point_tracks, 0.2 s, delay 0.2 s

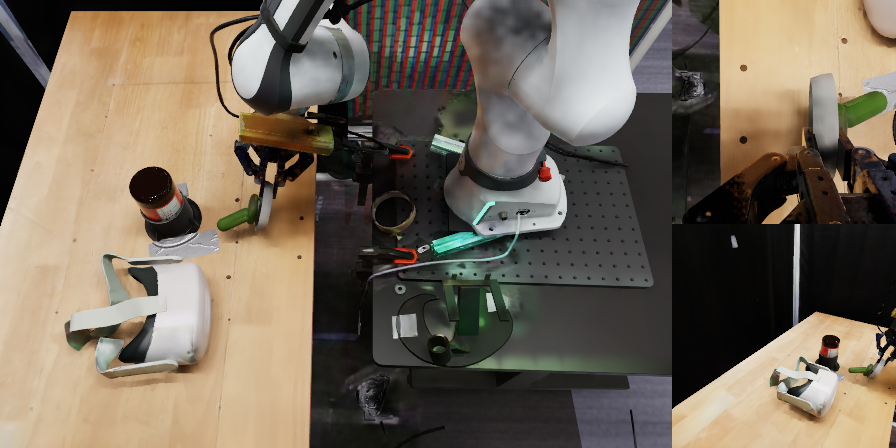R -116 -60 878, -20 75 63, -98 -13 -17, 17. Camera 860, 0 -45 -89
0: (277.7, 128.6, 0.802)
1: (279.3, 190.6, 0.881)
2: (257.6, 187.6, 0.875)

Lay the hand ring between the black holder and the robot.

0: (276.4, 135.1, 0.822)
1: (273.0, 192.3, 0.904)
2: (261.7, 190.9, 0.901)
